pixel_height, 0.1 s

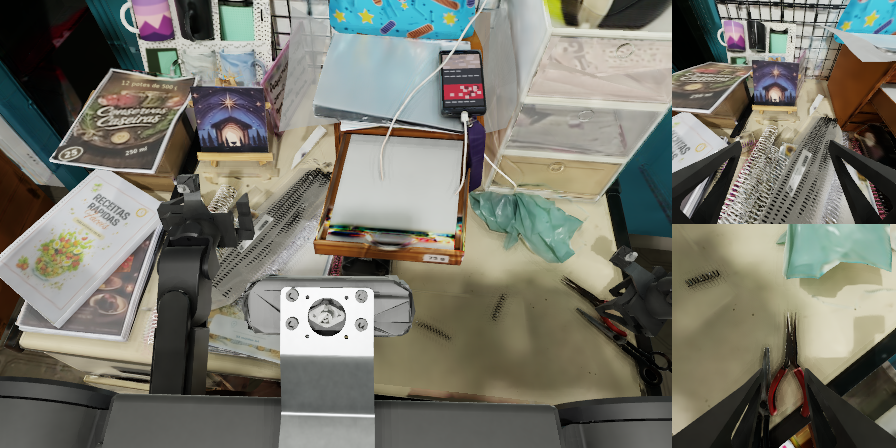R 453 798 314, -34 88 34, 71 1 70, 45. L -235 656 456, 3 36 93, 100 -3 -2, 99. Camera 841, -4 85 52, 100 4 0

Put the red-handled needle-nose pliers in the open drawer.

R607296045502501501499
